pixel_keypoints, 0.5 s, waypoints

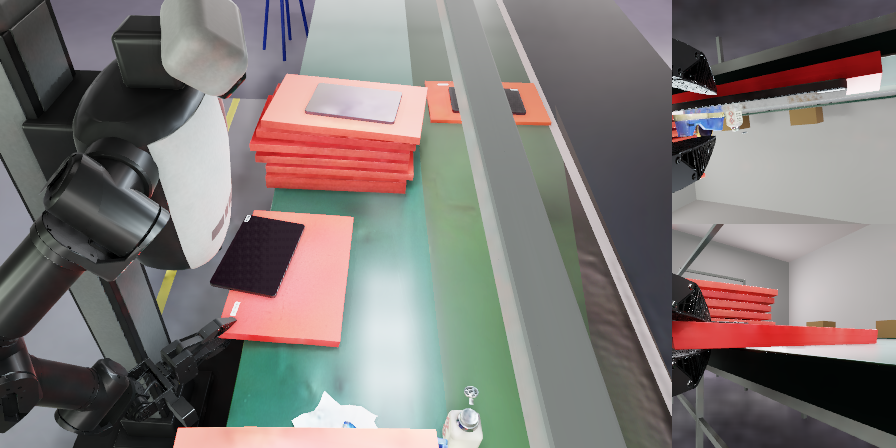R -234 228 1223, 71 -48 51, 0 73 68, 21. L -304 46 1373, 91 27 -31, -7 -65 -76, 39. Camera 1013, 0 -73 -68

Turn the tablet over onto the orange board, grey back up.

R352699500397646506397655494 L340517502381520516383541509
